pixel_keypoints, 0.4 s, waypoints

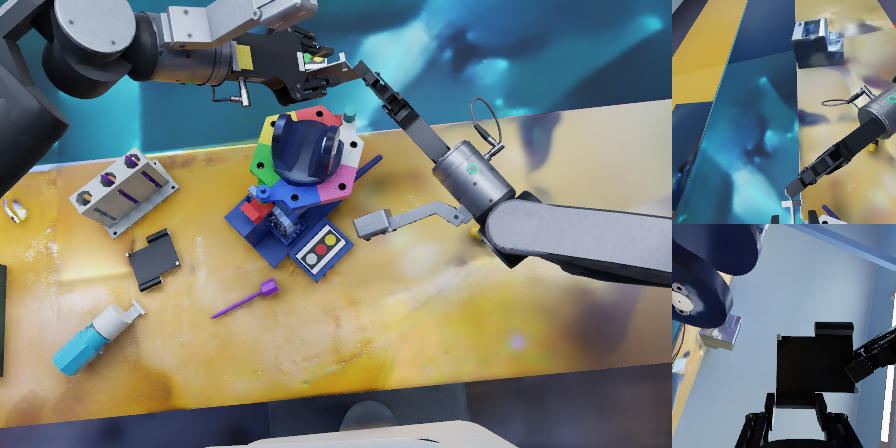R 41 -181 648, -64 -75 17, -27 1 -96, 37. L -13 -180 602, 73 -12 68, 17 99 -1, 28. Camera 854, -6 -25 -97

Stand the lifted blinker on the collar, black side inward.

R598386500535285473531278529 L414256523503303520496238520
